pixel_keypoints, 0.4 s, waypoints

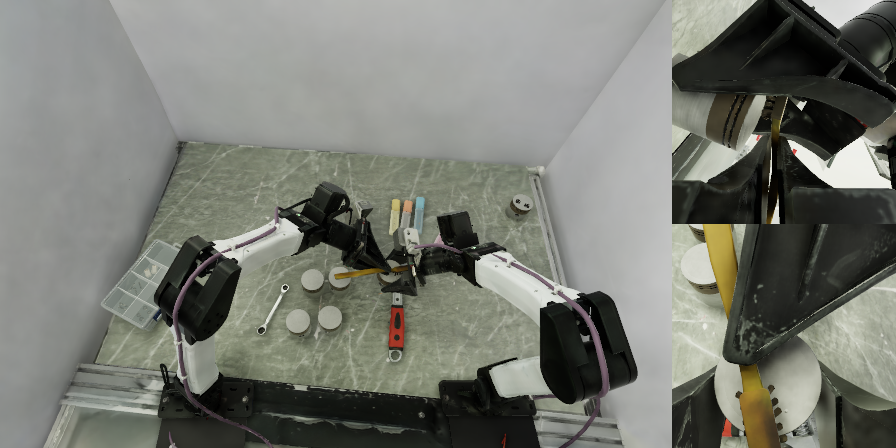R 113 120 858, -93 20 30, -2 -86 51, 56. L 106 93 813, 90 38 22, 42 -60 -68, 6. Camera 901, 0 -53 -85

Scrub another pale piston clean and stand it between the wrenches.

R601566500549591512548570488 L495542470548569473544575469
